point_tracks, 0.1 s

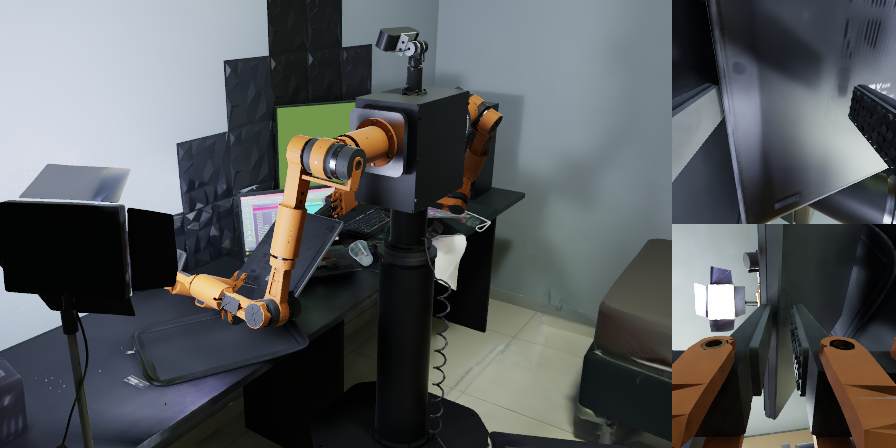R -51 -25 1986, -56 41 -72, 8 89 45, 13. L -242 220 1839, 58 22 79, 29 -96 6, 73. Camera 897, 0 -94 -34
0: (340.9, 201.3, 2.072)
1: (319.1, 211.4, 1.978)
2: (320.1, 220.8, 1.993)
10: (222.7, 294.2, 1.745)
11: (257.2, 284.4, 1.842)
12: (247.7, 315.1, 1.837)

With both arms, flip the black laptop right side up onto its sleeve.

0: (340.6, 200.1, 2.077)
1: (319.4, 209.0, 1.981)
2: (320.2, 218.9, 1.996)
10: (227.4, 291.7, 1.752)
11: (261.3, 281.0, 1.849)
12: (252.2, 311.6, 1.846)
